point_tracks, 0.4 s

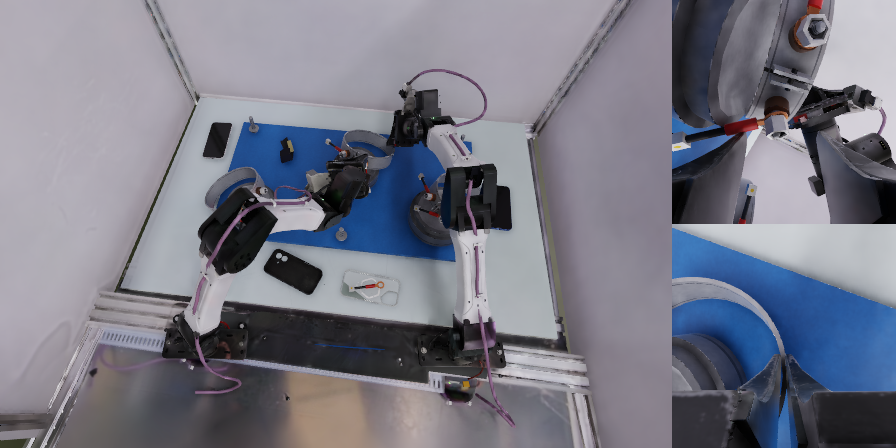R 168 -253 1123, -41 -21 89, 91 -8 40, 5. L 76 -157 1014, 18 -63 76, -14 -78 -61, 57. Camera 937, -1 -47 -88
0: (414.4, 141.6, 1.016)
1: (387.5, 141.1, 1.118)
2: (394.5, 141.2, 1.128)
10: (357.6, 191.5, 0.923)
11: (362.3, 154.6, 0.990)
12: (365.0, 179.0, 1.037)

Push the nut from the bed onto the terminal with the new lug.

0: (413.6, 141.7, 1.015)
1: (387.5, 141.8, 1.118)
2: (393.0, 141.8, 1.126)
10: (356.5, 192.0, 0.923)
11: (360.4, 155.3, 0.992)
12: (362.6, 180.0, 1.039)
